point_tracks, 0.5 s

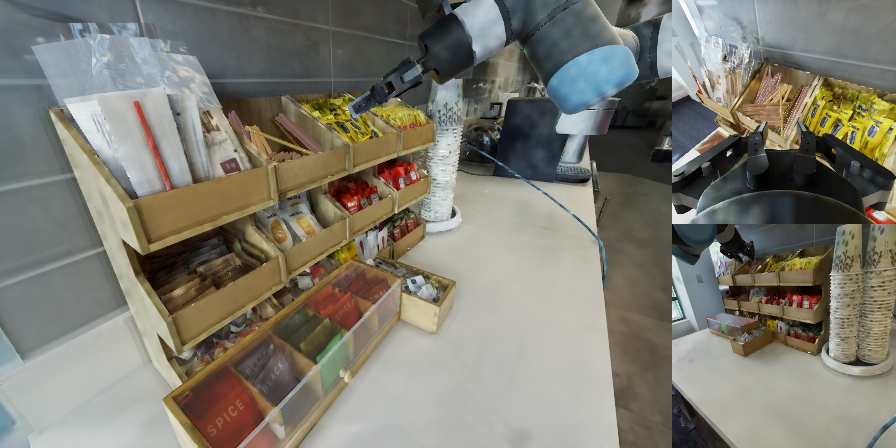R 39 -181 449, -84 43 33, 13 -42 90, 42. Camera 400, -3 -91 -42
0: (437.0, 56.0, 0.410)
1: (360.5, 106.0, 0.421)
2: (362.7, 103.4, 0.477)

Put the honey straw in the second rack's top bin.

done
